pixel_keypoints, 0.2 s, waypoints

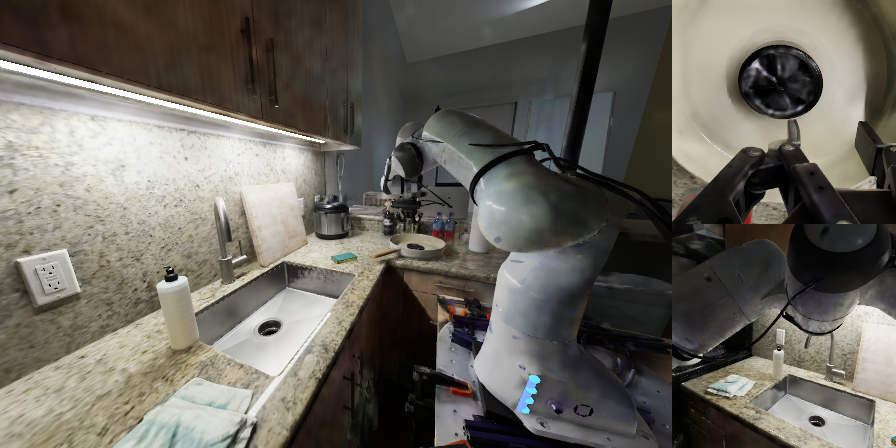R 395 24 1141, 13 93 35, -82 -10 56, 45. Camera 429, -2 -97 -24

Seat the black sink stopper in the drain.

R573490513576522520568520510
